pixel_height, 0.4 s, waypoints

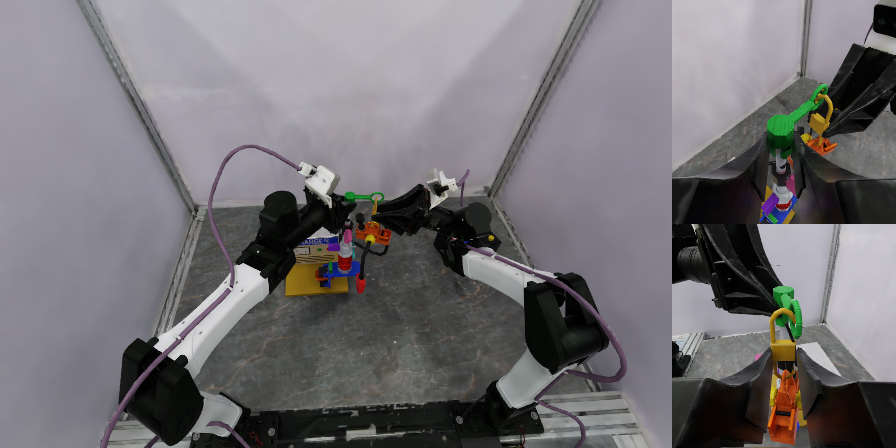R 95 540 504, -95 -28 16, 16 0 99, 24. L 20 511 513, 71 -4 70, 70 2 -71, 24. Camera 893, -1 76 66, 100 2 0

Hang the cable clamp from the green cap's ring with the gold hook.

R381210351499501500476 L348202380499500500476
